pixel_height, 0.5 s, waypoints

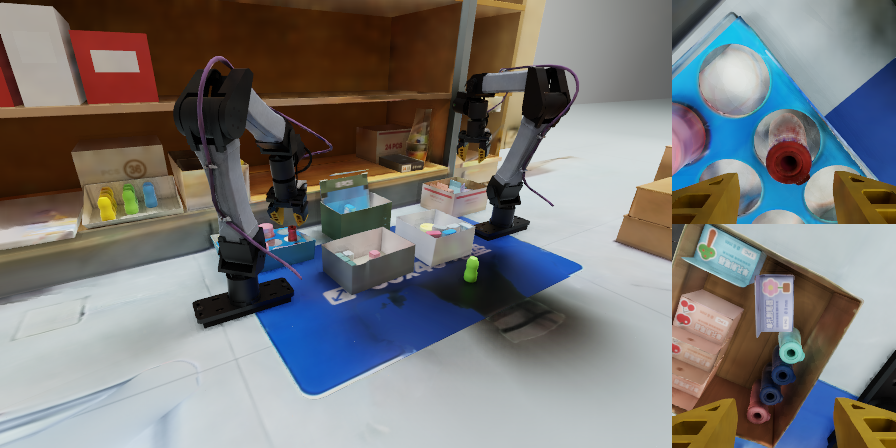R 468 262 1184, 8 99 10, 84 -1 -54, 42. L -124 361 867, 5 97 23, 98 0 -18, 41. Camera 449, 0 39 92, 100 0 0

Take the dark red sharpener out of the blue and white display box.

R472159187500500500501 L292228064499499500499
